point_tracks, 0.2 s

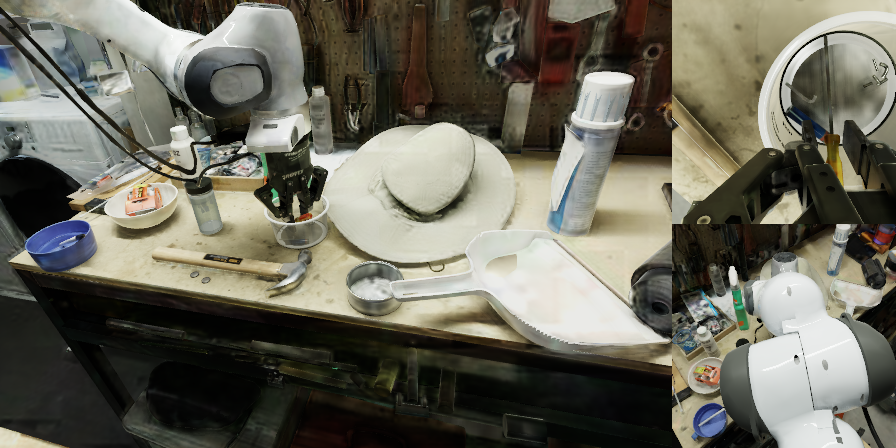R -68 -4 721, 8 82 56, 80 -39 45, 27. Camera 441, -8 -83 -56
0: (288.5, 161.0, 0.654)
1: (286.9, 226.8, 0.711)
2: (308.9, 216.8, 0.732)

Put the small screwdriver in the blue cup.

0: (289.4, 160.1, 0.653)
1: (288.0, 226.0, 0.711)
2: (309.6, 216.2, 0.731)
